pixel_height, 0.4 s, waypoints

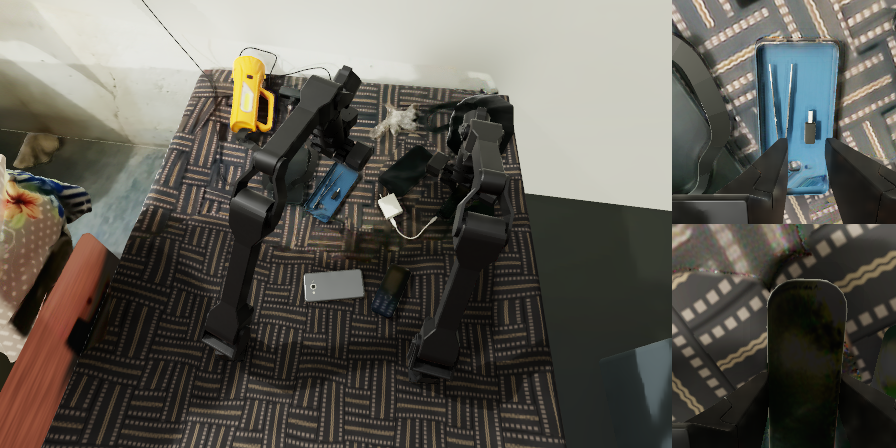R 340 819 567, 16 98 9, 78 -7 -62, 30. L 14 737 610, 11 97 19, 84 2 -54, 19. Camera 897, 2 87 50, 100 -2 0

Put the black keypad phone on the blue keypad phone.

R432229082493488507494 L335157161500500500501
